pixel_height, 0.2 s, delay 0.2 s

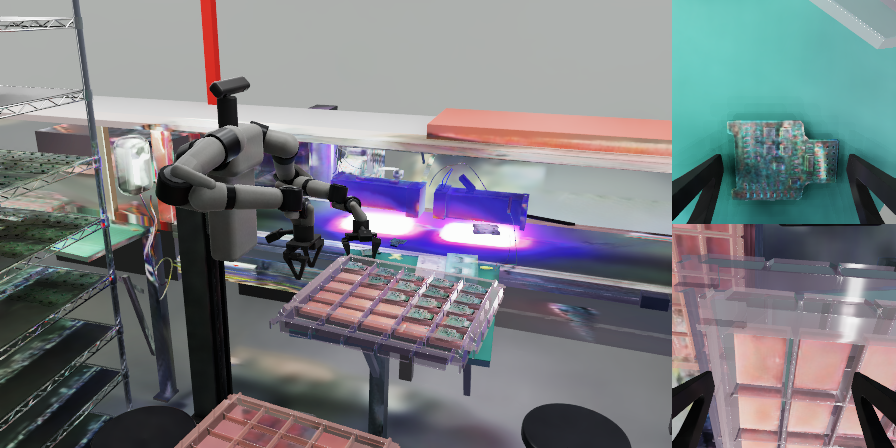R -87 693 1531, 1 100 -3, 35 3 94, 89. L 86 817 1889, 2 96 -26, -99 -1 -12, 80. Camera 833, 0 34 94, 100 0 0

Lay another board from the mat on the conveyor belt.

L361260014500500499501
